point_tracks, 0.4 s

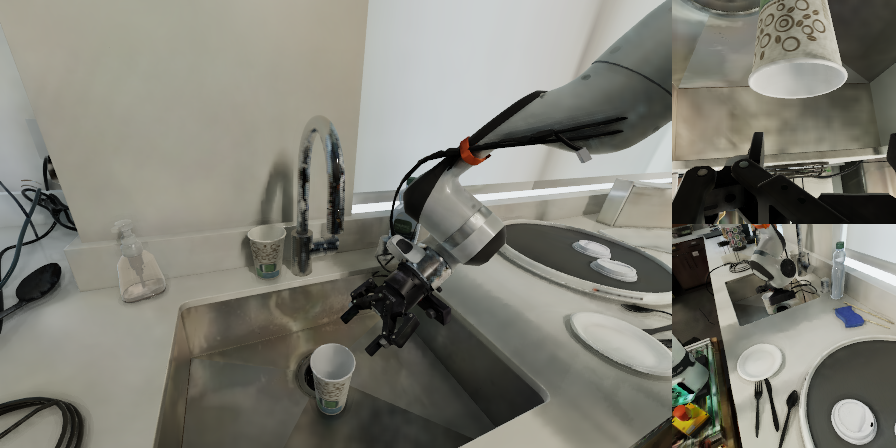R 34 212 506, -75 65 -16, 45 31 -84, 87. Camera 395, 5 -91 -40
0: (399.0, 292.6, 0.526)
1: (340.6, 319.2, 0.551)
2: (369.8, 357.1, 0.461)

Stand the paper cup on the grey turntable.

0: (395.9, 302.2, 0.558)
1: (339.6, 325.8, 0.579)
2: (368.1, 363.5, 0.492)
